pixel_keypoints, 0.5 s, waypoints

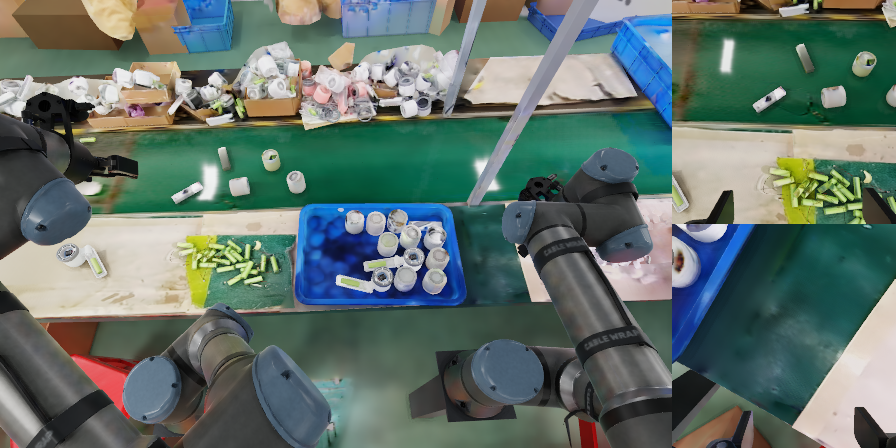R 491 56 889, 2 51 86, 83 -48 27, 71. L -444 -97 708, -1 4 100, 100 -6 2, 87. Camera 975, -2 -51 -86

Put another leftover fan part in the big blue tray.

R731513481691564482719534485 L235409500307425500250430500
